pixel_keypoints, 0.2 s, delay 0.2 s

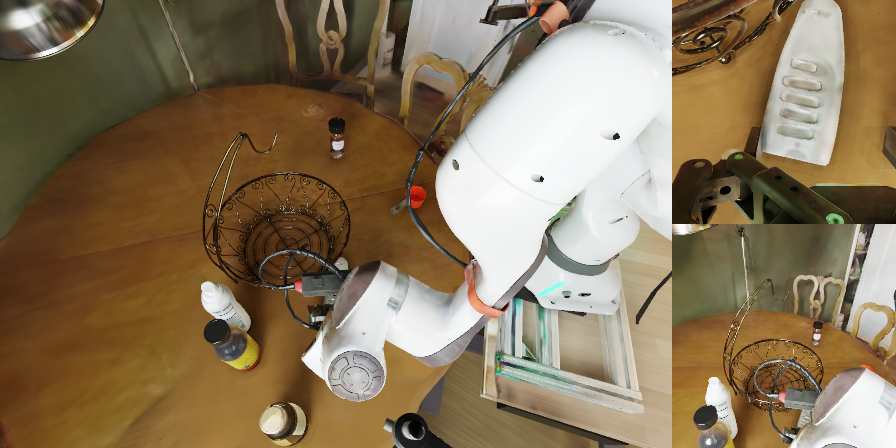R 15 177 743, -3 -3 100, 100 -6 3, 88. Camera 732, 0 -54 -84

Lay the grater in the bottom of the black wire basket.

R518646495490623496536619496
